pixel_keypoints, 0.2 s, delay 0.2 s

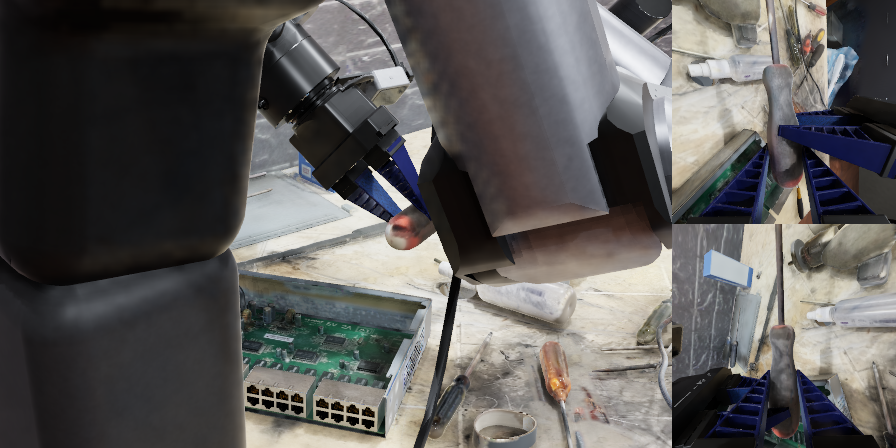R 104 -18 1015, -31 31 90, 60 79 -7, 31. L 81 -7 1002, 71 70 4, 43 -39 -82, 36. Camera 544, 0 -91 -42

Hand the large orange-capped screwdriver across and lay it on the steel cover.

R658405500591443500619498500 L495360501587484516577496486
